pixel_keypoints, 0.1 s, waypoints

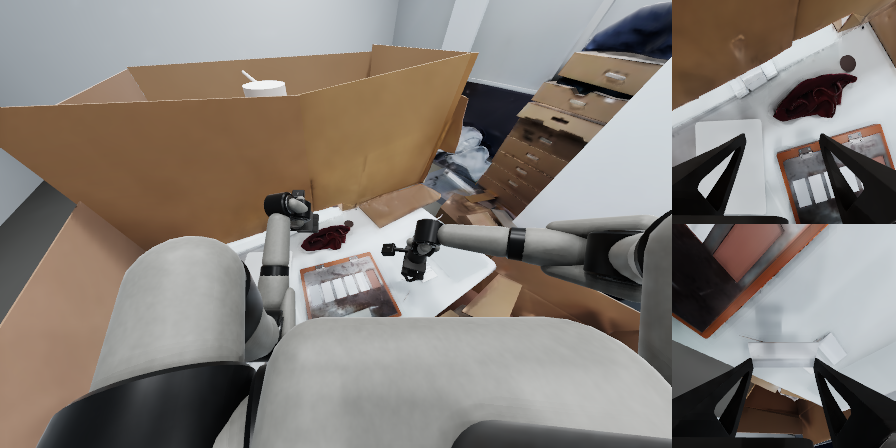R 268 168 677, 8 69 72, 36 -69 63, 73. L -127 12 700, 0 25 97, 100 0 0, 89. Base. Camera 693, -1 -69 -72

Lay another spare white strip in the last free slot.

R569539504565583507562554502 L459491500481505500452505500 B500500500
